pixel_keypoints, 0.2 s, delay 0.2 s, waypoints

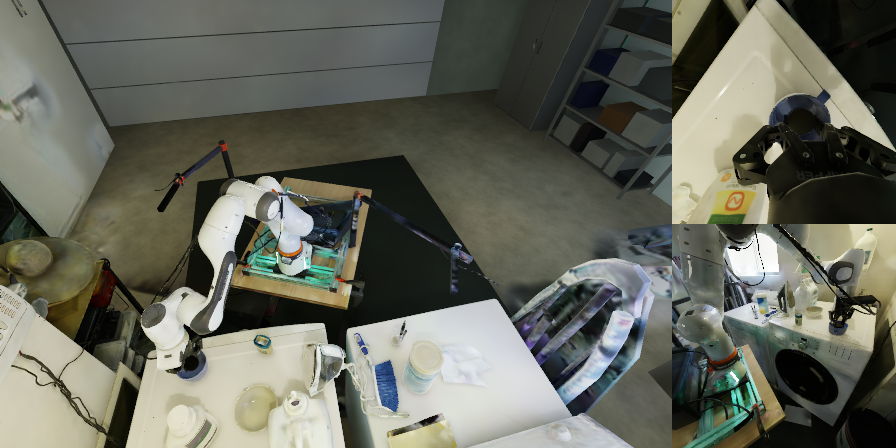R -518 495 1140, -2 70 72, 57 -58 58, 49. Camera 1206, 0 -71 -71

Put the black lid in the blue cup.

R348690518356717525363707505
